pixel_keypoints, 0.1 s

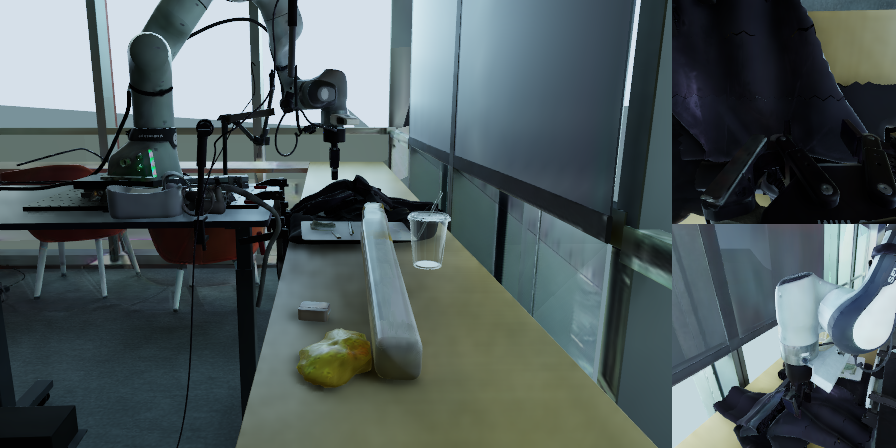R -5 -161 1854, 0 98 20, -1 -20 98, 55. Camera 365, 0 -98 -22

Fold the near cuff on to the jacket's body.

R484373491484428495483424490
